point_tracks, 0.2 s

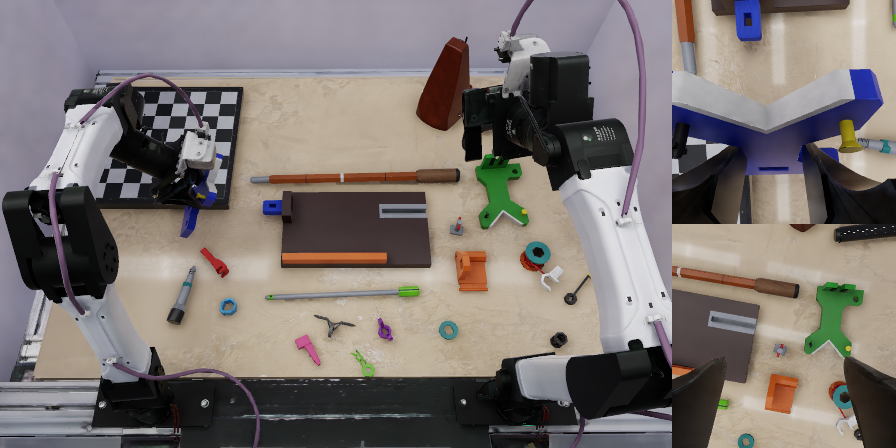R 244 -136 822, -13 -35 93, 98 -17 7, 87. L -246 -60 973, 70 35 63, -3 89 -45, 40. Camera 957, -1 -48 -88
0: (532.3, 153.1, 0.710)
1: (461.8, 140.6, 0.818)
2: (529.4, 129.4, 0.826)
10: (138.0, 163.2, 0.897)
11: (197.1, 205.5, 0.959)
12: (202.0, 176.9, 0.986)

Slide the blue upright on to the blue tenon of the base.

0: (532.2, 153.1, 0.711)
1: (461.7, 140.7, 0.818)
2: (529.3, 129.5, 0.826)
10: (157.9, 167.2, 0.937)
11: (223.1, 196.8, 0.974)
12: (226.2, 174.4, 0.997)
